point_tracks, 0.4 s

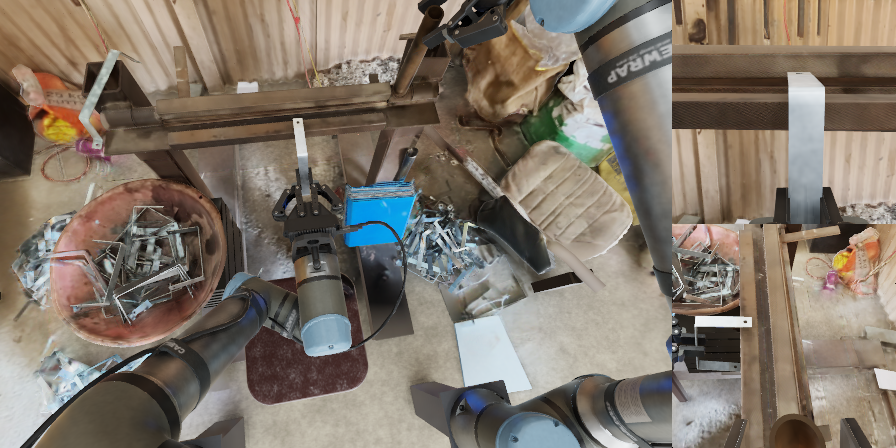R 132 -286 476, -70 18 69, -6 -98 19, 52. L -62 -93 647, -15 -89 42, 99 -12 8, 18. Camera 1286, 6 -34 -94
0: (519.9, -37.6, 0.393)
1: (431.8, 45.5, 0.469)
2: (426.0, 1.8, 0.483)
10: (311.4, 232.3, 0.596)
11: (313.9, 175.0, 0.648)
12: (294.4, 177.2, 0.645)

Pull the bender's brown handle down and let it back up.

0: (519.9, -37.6, 0.393)
1: (431.0, 39.1, 0.471)
2: (426.8, 7.9, 0.481)
10: (311.0, 228.5, 0.607)
11: (309.0, 173.0, 0.658)
12: (298.8, 174.2, 0.656)
